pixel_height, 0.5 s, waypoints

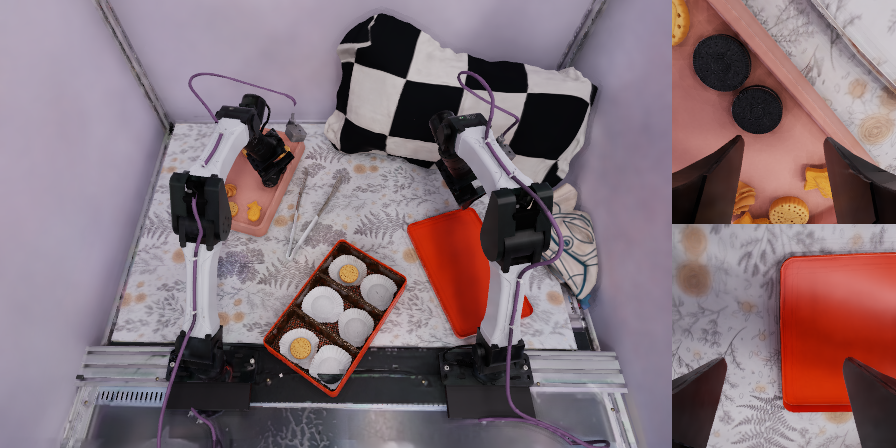R 295 848 589, 48 87 13, 29 -1 -96, 89. L -194 884 680, 33 92 22, 53 1 -85, 58. Camera 971, -2 86 50, 100 2 0

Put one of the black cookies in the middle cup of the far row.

R459191123 L269171069499512496499
